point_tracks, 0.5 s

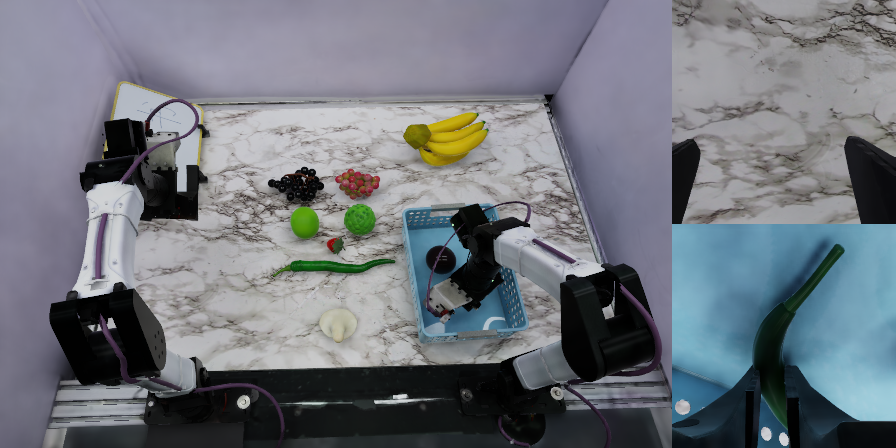R 305 139 1005, 0 55 83, -63 -65 43, 16. L -325 -21 918, 0 4 100, 100 0 0, 89. Camera 964, 0 -49 -87
0: (492.5, 261.3, 0.905)
1: (483.1, 294.2, 0.997)
2: (470.6, 282.5, 1.012)
10: (146.9, 208.7, 0.798)
11: (199.2, 213.1, 0.918)
12: (144.1, 213.2, 0.918)

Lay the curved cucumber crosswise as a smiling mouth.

0: (492.9, 250.0, 0.867)
1: (480.2, 282.8, 0.963)
2: (472.9, 276.1, 0.971)
10: (147.0, 208.7, 0.798)
11: (199.4, 213.1, 0.918)
12: (144.2, 213.1, 0.918)
